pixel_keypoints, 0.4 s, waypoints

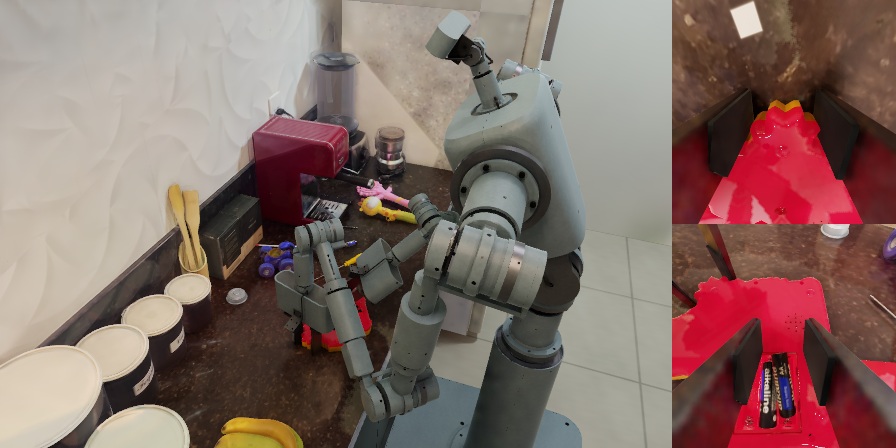R 6 193 1304, -73 61 31, -12 -56 82, 33. L -68 282 1241, 0 83 56, -78 -35 52, 48. Camera 948, 0 -83 -56

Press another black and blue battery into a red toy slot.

R539575503505625507503608500 L469620500467672491474679510
